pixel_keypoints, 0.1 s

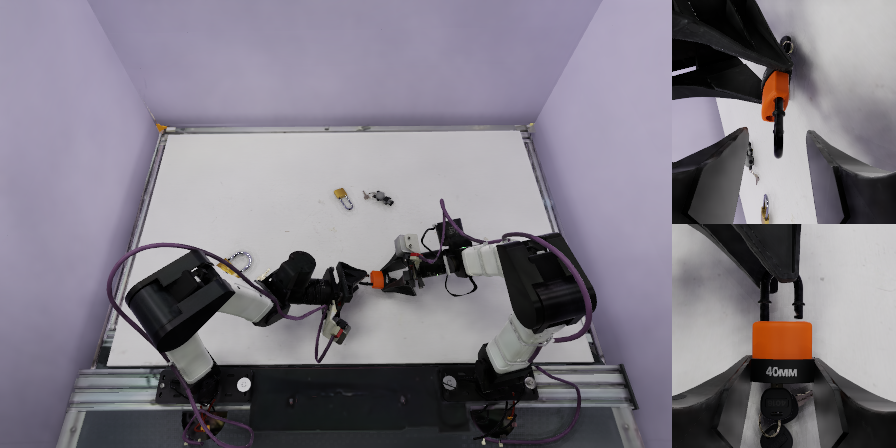R 118 132 978, -94 22 26, -6 -85 52, 46. L 53 138 954, 92 12 38, -34 74 59, 44. Camera 953, -2 -51 -86

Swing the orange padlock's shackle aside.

R599568500550588512549576488 L474583500519599498527575502
